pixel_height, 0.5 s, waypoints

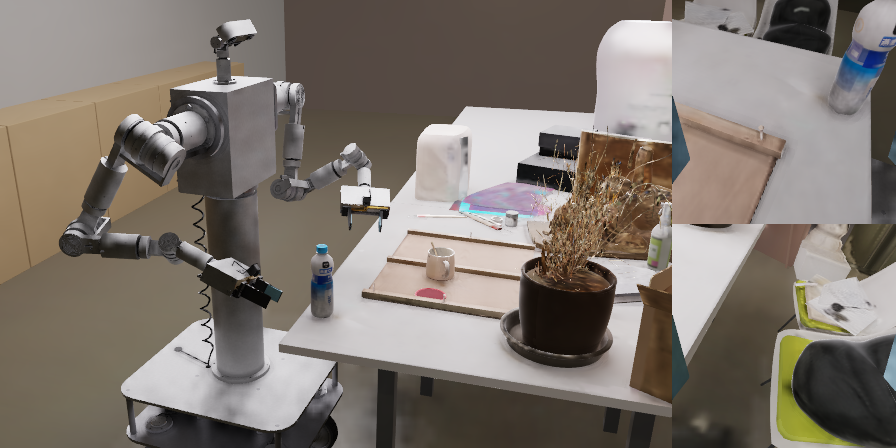R -155 697 1408, 88 36 -31, -21 -30 -93, 82. L 88 689 1881, -2 40 -92, -100 -8 -2, 82. Camera 878, 0 34 94, 100 0 0

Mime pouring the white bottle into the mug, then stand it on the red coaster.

R270296183 L334238179487513492500
